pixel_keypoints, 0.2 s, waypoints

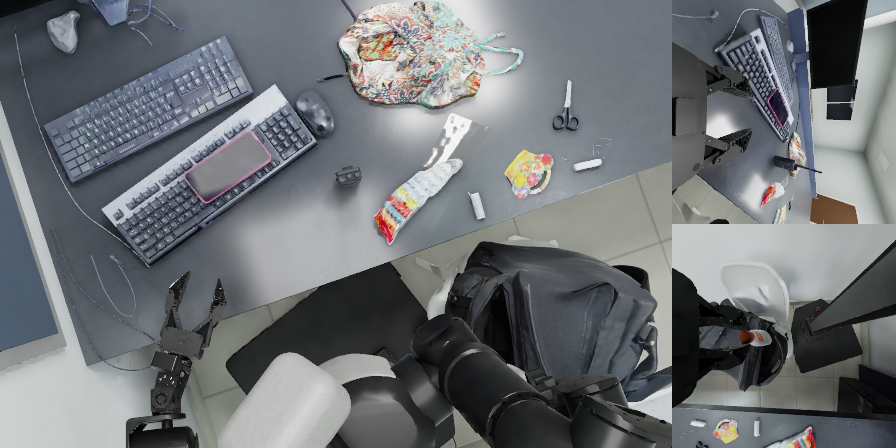R 373 310 1219, 1 4 100, -31 -95 4, 25. L -273 112 1334, 23 -92 32, 97 24 -1, 58. Camera 1432, 0 -3 -100

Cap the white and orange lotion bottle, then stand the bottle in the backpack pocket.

R715762521696748520694734519 L351665500388589500349574500
